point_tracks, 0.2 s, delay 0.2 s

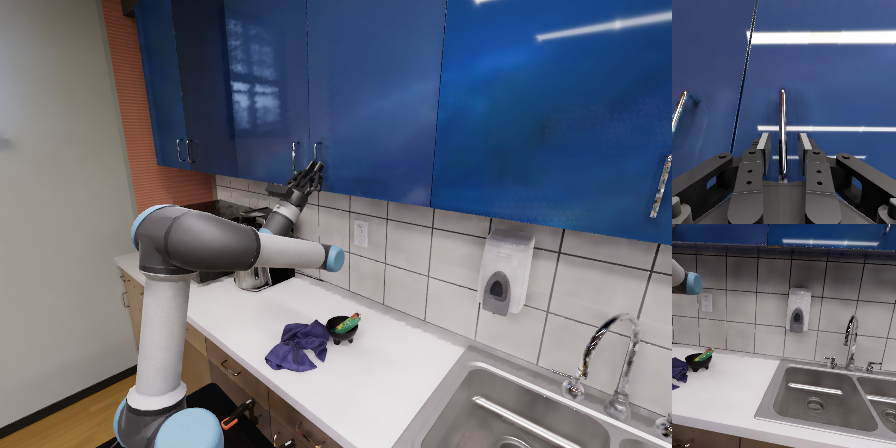R -65 -178 1014, 47 -82 32, 75 18 -63, 26. Camera 751, 0 -96 -27
0: (295.9, 198.0, 0.975)
1: (310.1, 167.1, 1.028)
2: (320.5, 168.1, 0.999)

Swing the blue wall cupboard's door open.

0: (296.0, 198.0, 0.975)
1: (313.0, 167.4, 1.020)
2: (317.5, 167.8, 1.007)
